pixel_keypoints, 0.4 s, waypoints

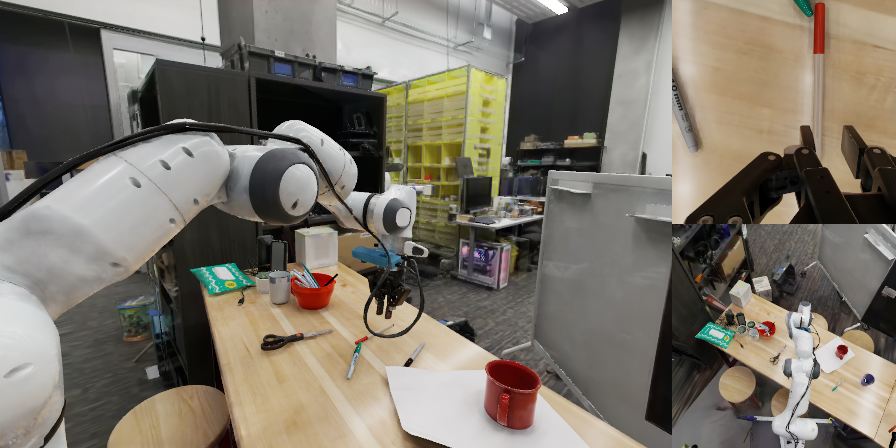R 130 240 883, -14 99 6, -65 -14 75, 27. Camera 460, 0 -98 -19

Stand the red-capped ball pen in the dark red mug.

R554589509553656514542648507
